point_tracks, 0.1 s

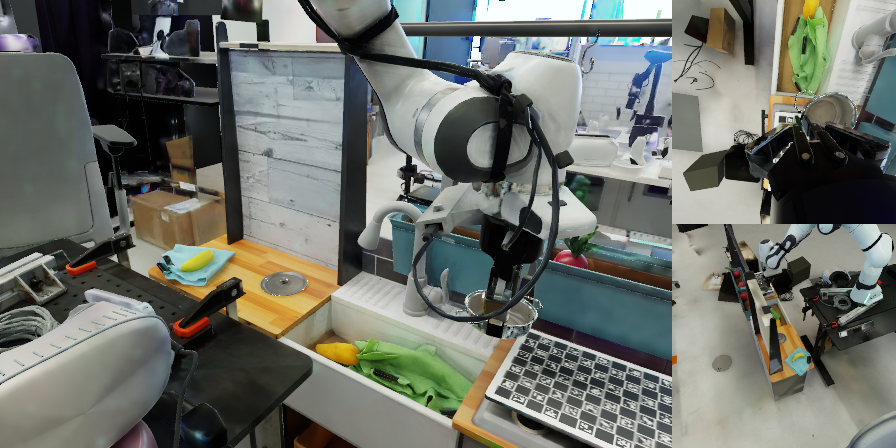R 216 137 615, -1 91 41, 45 -37 81, 8. Camera 497, 0 -92 -40
0: (509.7, 246.4, 0.566)
1: (493.4, 330.6, 0.604)
2: (496.7, 319.4, 0.627)

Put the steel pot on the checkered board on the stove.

0: (546.7, 255.4, 0.554)
1: (528.1, 339.8, 0.594)
2: (531.5, 331.9, 0.609)
